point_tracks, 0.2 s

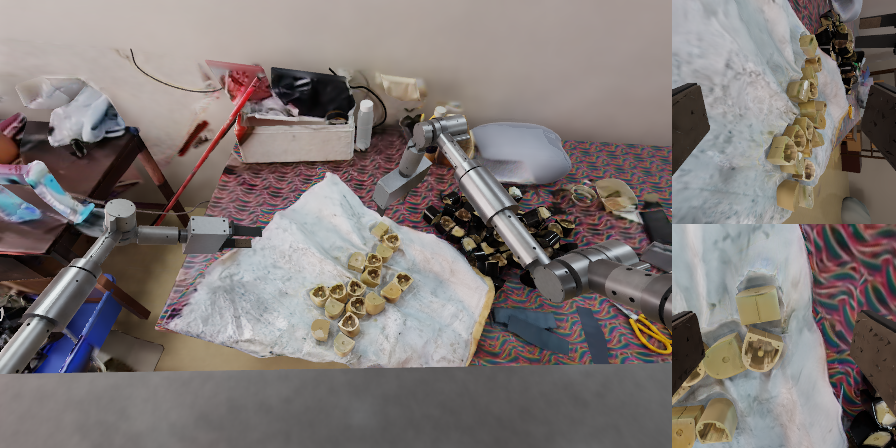R 161 -59 932, -6 43 90, 78 -54 31, 78. L -229 38 868, 85 5 53, 51 -39 -77, 78. Base. Camera 884, 0 -59 -81
0: (401.6, 181.2, 0.824)
1: (379.0, 212.8, 0.917)
2: (403.3, 195.3, 0.947)
10: (204.5, 236.7, 0.804)
11: (257.3, 231.2, 0.831)
12: (246.3, 243.9, 0.906)
base: (0.000, 0.000, 0.000)

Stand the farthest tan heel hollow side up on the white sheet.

0: (396.6, 181.6, 0.830)
1: (375.9, 215.0, 0.919)
2: (398.9, 196.7, 0.953)
10: (208.5, 238.3, 0.811)
11: (260.5, 232.4, 0.828)
12: (251.6, 246.1, 0.906)
